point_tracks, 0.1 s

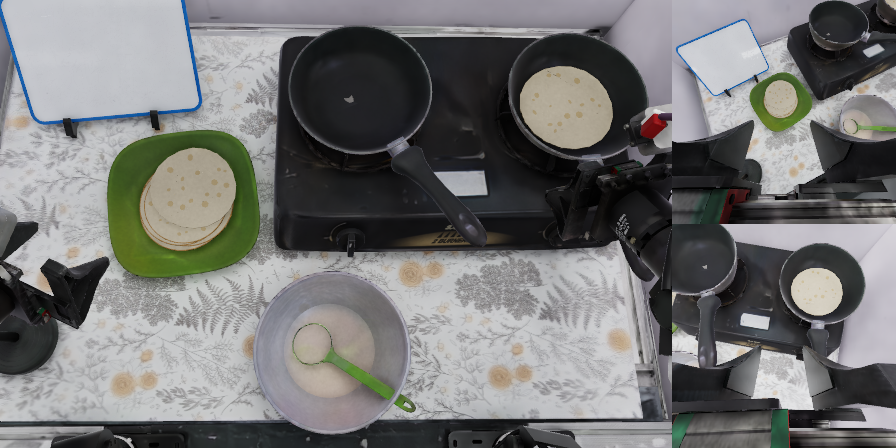R 305 -45 626, -18 -63 76, 98 -18 8, 62. L -305 24 559, 36 -68 64, 91 41 -8, 92. Camera 852, 3 -26 -96
0: (641.5, 253.0, 0.536)
1: (549.1, 194.2, 0.623)
2: (610.5, 182.6, 0.630)
10: (-25.7, 333.3, 0.482)
11: (106.6, 266.2, 0.555)
12: (20.0, 225.3, 0.564)

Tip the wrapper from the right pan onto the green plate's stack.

0: (663.6, 269.5, 0.537)
1: (568.9, 205.1, 0.620)
2: (630.5, 192.8, 0.626)
10: (-25.7, 333.4, 0.482)
11: (106.6, 266.4, 0.554)
12: (20.1, 225.4, 0.564)
